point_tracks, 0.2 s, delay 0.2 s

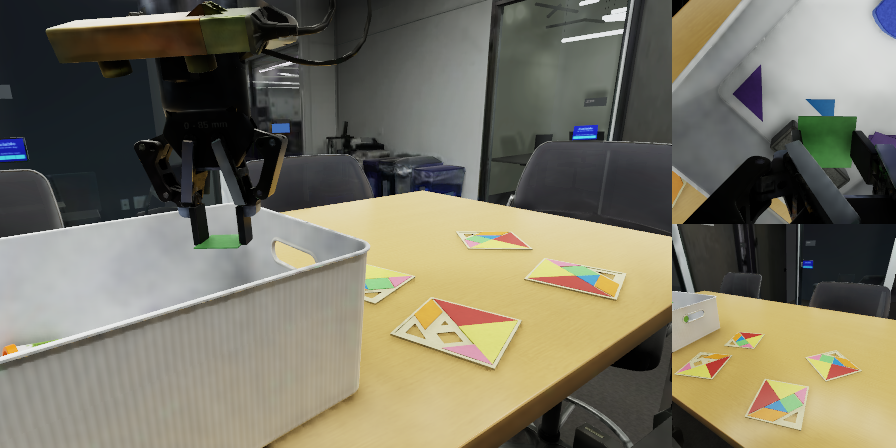R -110 8 385, 4 97 25, -99 2 11, 41. Camera 273, -2 -97 -26
0: (207.2, 103.8, 0.355)
1: (253.2, 231.8, 0.382)
2: (192.7, 232.7, 0.388)

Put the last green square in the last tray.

0: (286.4, 69.7, 0.350)
1: (303.0, 202.2, 0.381)
2: (281.8, 202.4, 0.382)
